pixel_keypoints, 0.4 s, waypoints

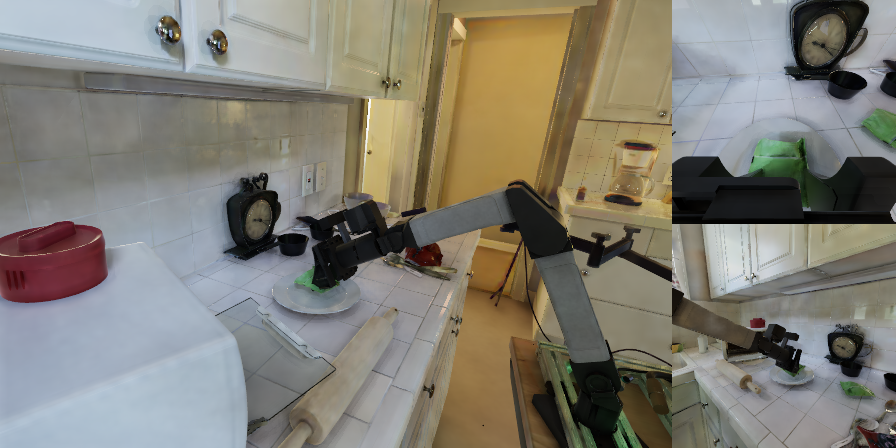R -33 143 883, -76 32 57, 52 -22 82, 56. Camera 450, 6 -95 -31

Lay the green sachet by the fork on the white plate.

R527579495478606496494589490
